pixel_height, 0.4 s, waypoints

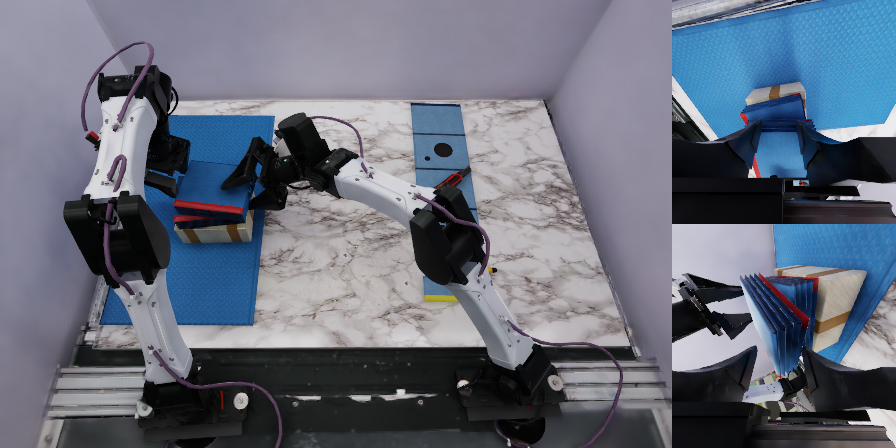R -199 709 478, -88 46 11, 45 89 -6, 71. L -339 695 500, -31 95 4, 13 0 99, 54. Camera 851, 0 87 49, 100 0 0

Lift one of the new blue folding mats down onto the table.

R241192139500499500499 L175181152499500501499
